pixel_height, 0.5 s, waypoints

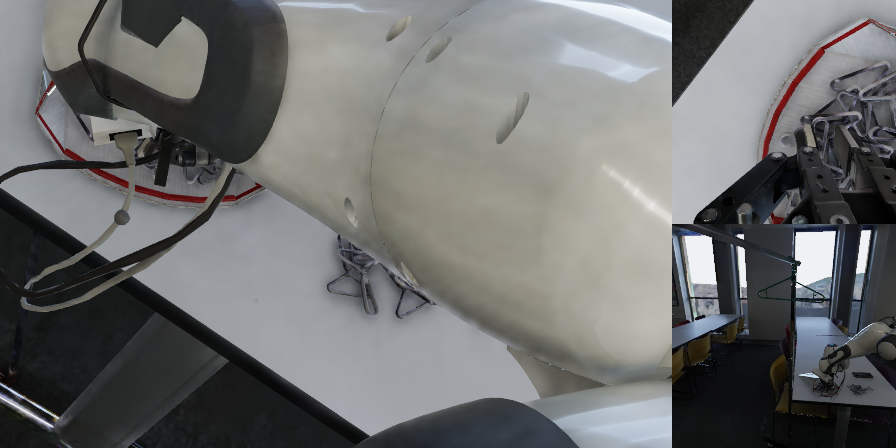R 186 664 469, 2 100 9, -31 -8 95, 21. Camera 696, 41 76 50, 88 -47 0

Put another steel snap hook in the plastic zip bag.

R160125057499502503501
